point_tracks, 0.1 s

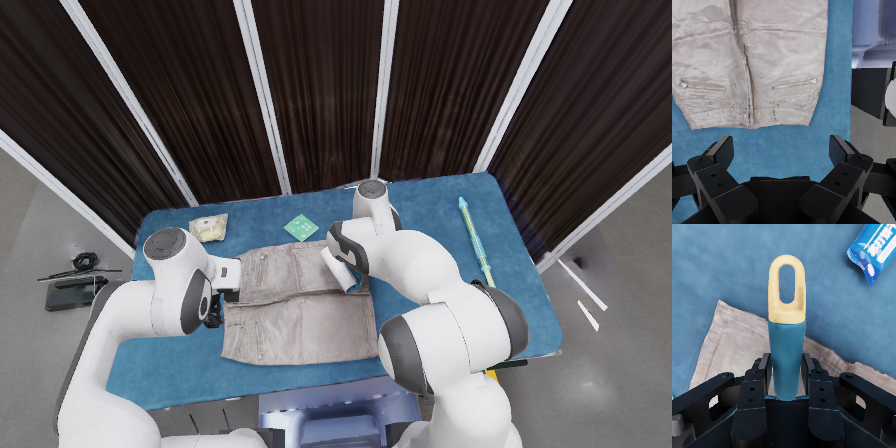R 91 80 1172, 1 51 86, 53 73 -44, 27. L -280 191 899, 2 49 87, 5 87 -49, 85. Camera 1181, -2 -50 -87
0: (366.8, 230.7, 1.068)
1: (360.5, 243.6, 1.182)
2: (368.7, 254.8, 1.162)
10: (205.8, 285.3, 0.794)
11: (219.6, 323.6, 0.873)
12: (223.9, 281.8, 0.924)

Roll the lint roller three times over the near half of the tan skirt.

0: (369.5, 230.2, 1.073)
1: (365.1, 246.3, 1.180)
2: (368.6, 251.1, 1.172)
